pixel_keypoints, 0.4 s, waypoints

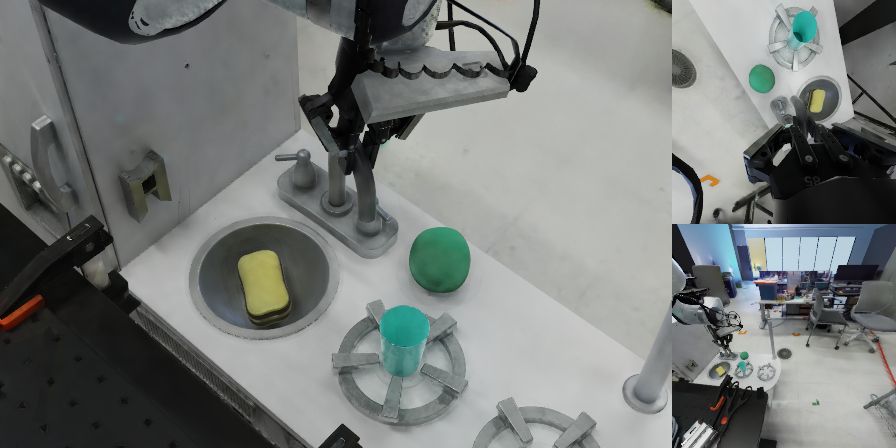R 21 -67 987, -14 66 74, -91 22 -36, 20. Camera 885, 0 -62 -79

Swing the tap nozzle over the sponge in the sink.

R516277491507409490488404503
